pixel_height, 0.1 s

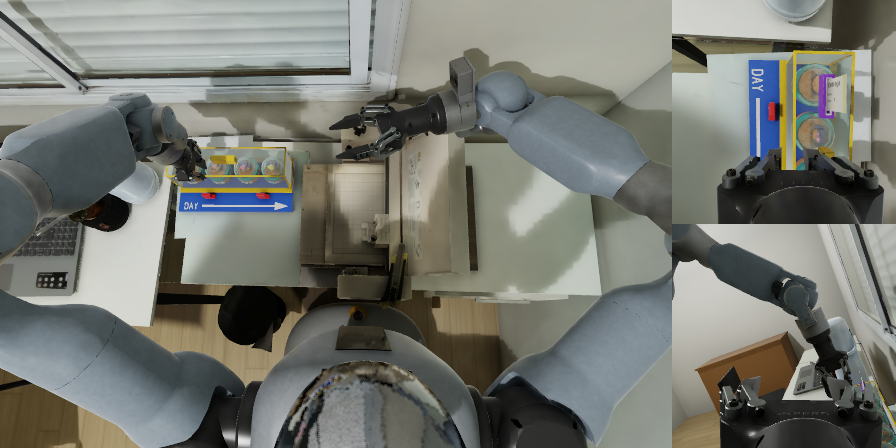R -28 641 299, -97 6 -23, -19 38 91, 73. L -353 848 322, 0 100 9, 2 -9 100, 23. Camera 1002, -4 97 22, 100 5 0

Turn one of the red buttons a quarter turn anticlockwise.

R337142361500500500501 L199187139503500499501
